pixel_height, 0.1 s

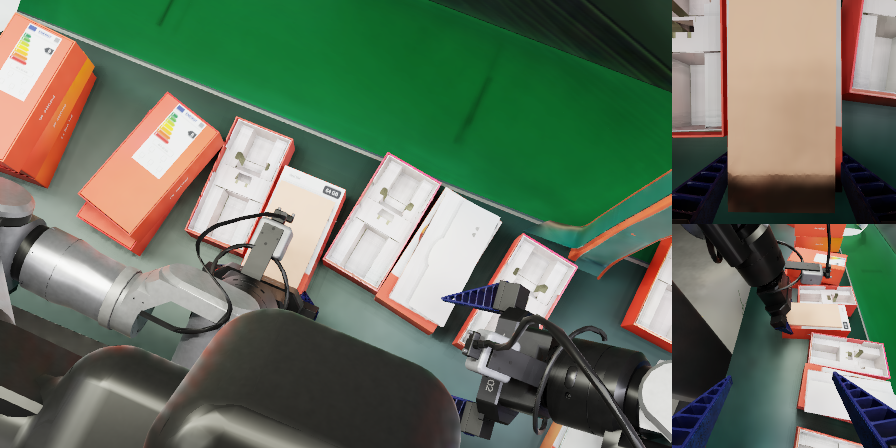R 114 957 49, -78 57 25, 30 -1 95, 103. L -88 1136 143, 17 91 39, 92 0 -39, 91. Camera 1175, 0 98 19, 100 0 0

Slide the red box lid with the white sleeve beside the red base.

R437344218500500500501 L271283038499500500491
